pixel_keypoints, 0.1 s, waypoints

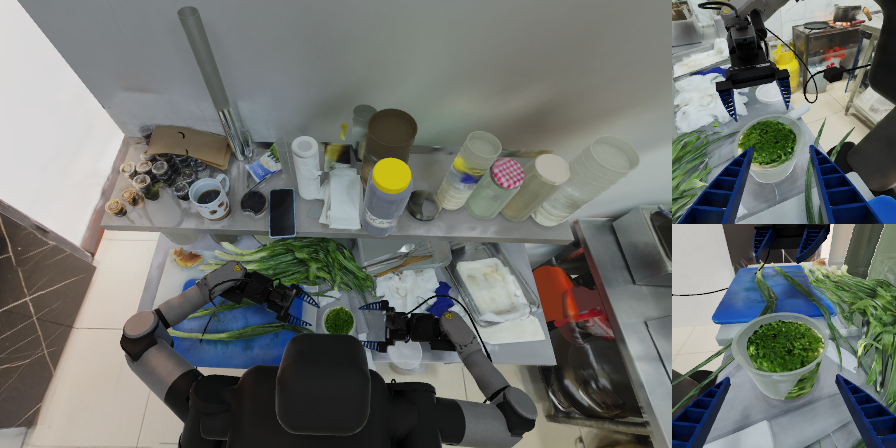R 85 336 1110, -95 4 30, 11 -88 46, 101. L -76 286 1047, 87 47 14, -38 82 -42, 54. Camera 1222, 1 -45 -89

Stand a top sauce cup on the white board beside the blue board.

R562654498525682496528622501 L442610500472649502480621498
